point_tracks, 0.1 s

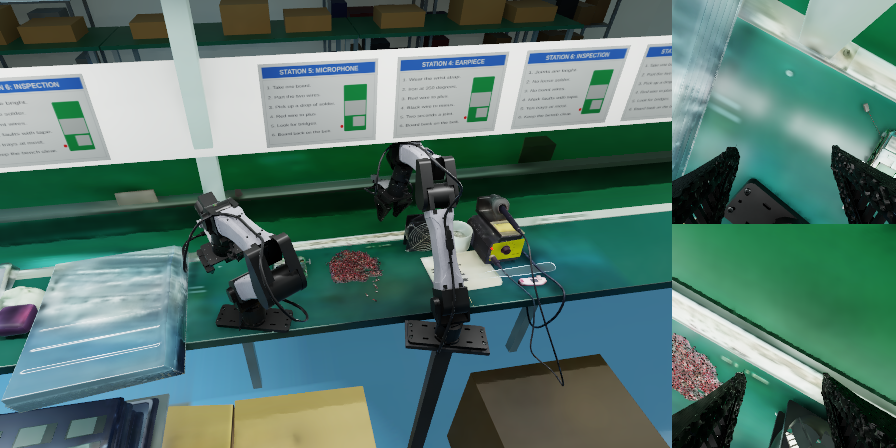R 173 -29 1359, -20 80 57, 80 -20 56, 67. L -316 112 1154, -20 55 81, 81 -38 45, 79. Camera 902, 0 -78 -63
0: (398.4, 184.6, 1.291)
1: (378.3, 217.8, 1.334)
2: (397.4, 212.9, 1.384)
10: (223.1, 241.7, 1.057)
11: (240.2, 256.4, 1.176)
12: (207.6, 271.1, 1.131)

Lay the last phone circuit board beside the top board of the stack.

0: (421.1, 179.5, 1.314)
1: (400.3, 210.4, 1.374)
2: (420.8, 205.6, 1.412)
10: (223.1, 241.7, 1.057)
11: (240.3, 256.4, 1.176)
12: (207.5, 271.2, 1.131)
